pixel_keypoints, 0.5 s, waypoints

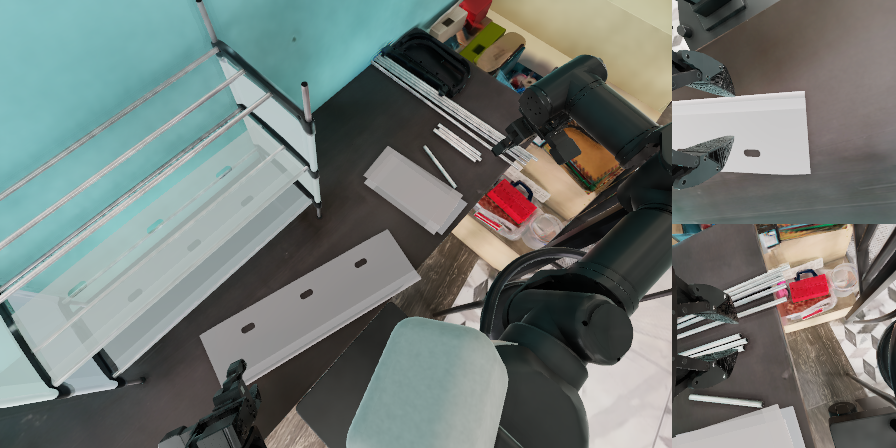R 493 -219 1016, 2 20 98, -87 49 -8, 35. L -209 367 827, -6 1 100, -42 -91 -1, 51. Camera 996, 0 -34 -94

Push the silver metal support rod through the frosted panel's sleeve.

R687363510673385508662398509 L412753529420704528431739522
